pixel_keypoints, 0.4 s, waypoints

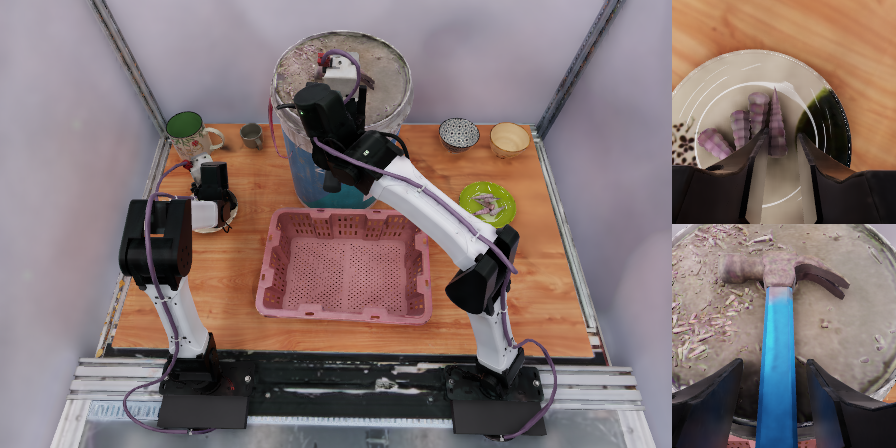R 4 -220 815, 7 -72 69, 100 6 -4, 53. L -322 -56 1141, -36 -26 90, 88 -42 23, 25. Camera 968, -2 -51 -86

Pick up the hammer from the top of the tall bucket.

R497386500494330499511331501 L387486500386468498378473503
